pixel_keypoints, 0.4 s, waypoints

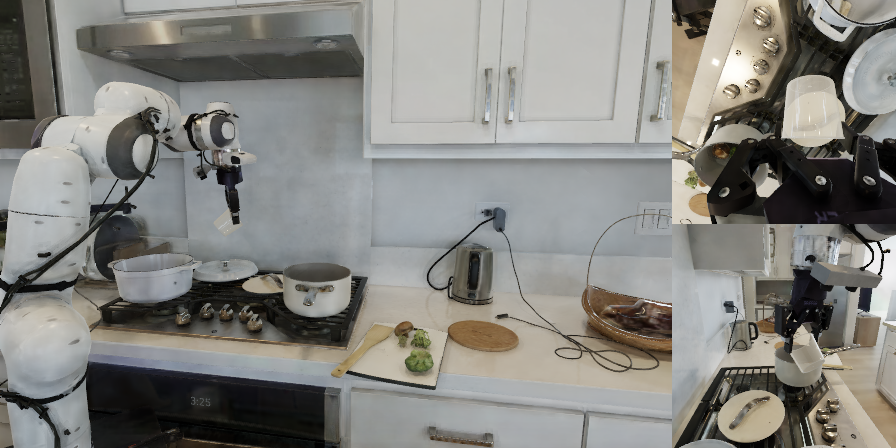R -311 -12 1265, 6 97 25, -31 -22 93, 68. Camera 489, 0 -99 -16

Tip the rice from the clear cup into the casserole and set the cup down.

R426445436447505457435498446
